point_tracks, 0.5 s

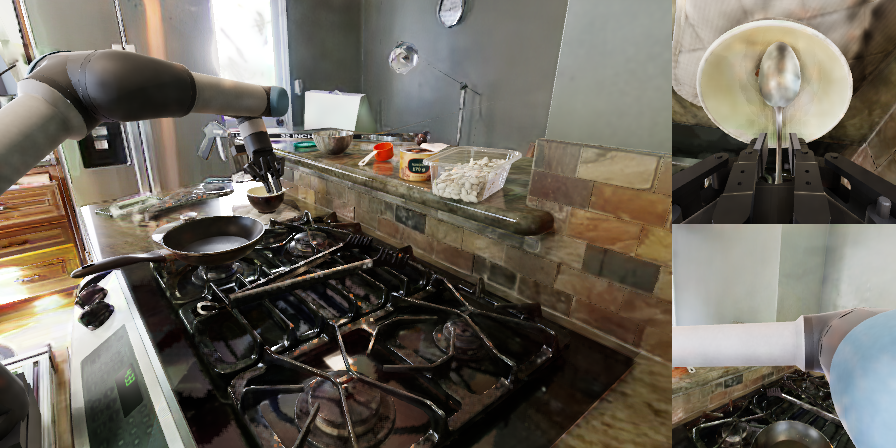R -180 -106 1144, 34 94 -1, 71 -25 66, 20. Camera 392, -1 -94 -35
0: (259.5, 148.2, 1.145)
1: (267.9, 188.5, 1.130)
2: (279.1, 185.9, 1.157)

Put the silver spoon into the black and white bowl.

0: (242.7, 120.8, 1.122)
1: (244.6, 162.6, 1.094)
2: (268.8, 158.6, 1.148)
